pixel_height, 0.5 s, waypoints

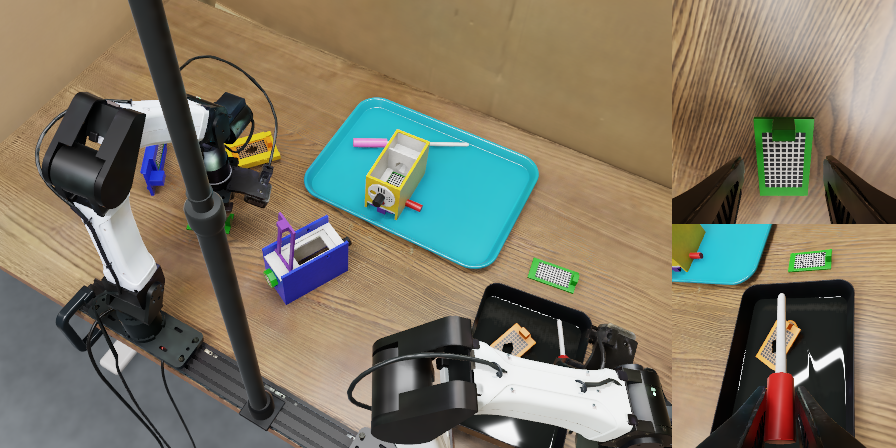R 311 886 357, 1 69 73, 93 27 -27, 15. L -219 1013 728, -1 100 0, -10 0 -100, 47. Camera 1067, -1 83 56, 100 1 0

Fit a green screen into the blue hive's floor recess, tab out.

R564369181500500500485 L228219017500502500497
